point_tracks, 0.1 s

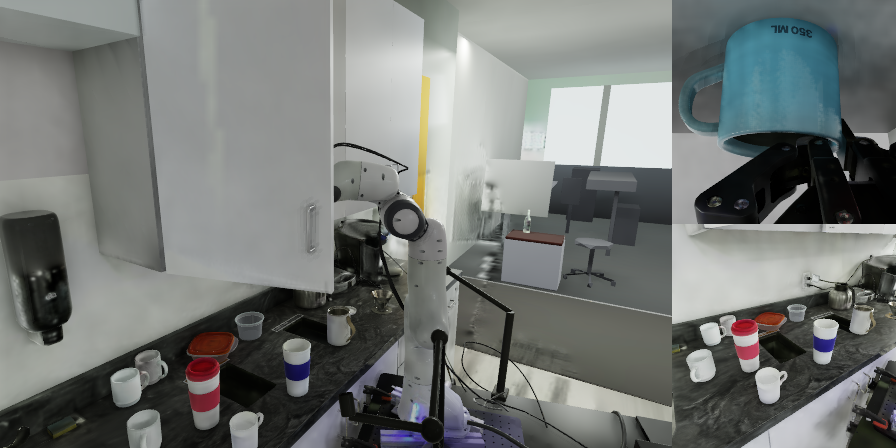R -434 -41 1210, -64 55 53, -53 18 -83, 13. Camera 817, 0 -98 -22
0: (211.6, 186.4, 1.146)
1: (197.1, 209.5, 1.223)
2: (188.1, 211.1, 1.196)

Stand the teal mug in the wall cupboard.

0: (211.5, 188.9, 1.156)
1: (195.6, 210.6, 1.231)
2: (190.1, 211.7, 1.214)
